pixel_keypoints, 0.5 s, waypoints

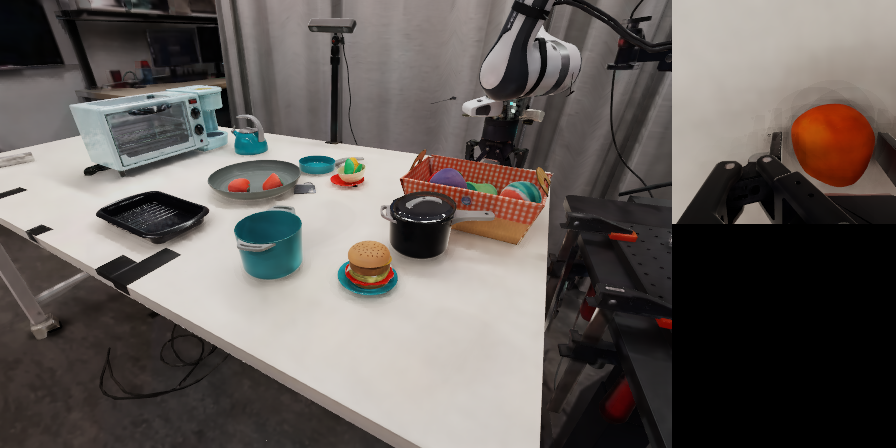R 391 -105 840, 3 87 49, 68 34 -65, 71. Camera 354, -2 -87 -49

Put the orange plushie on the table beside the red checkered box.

R659368504635431501666444508
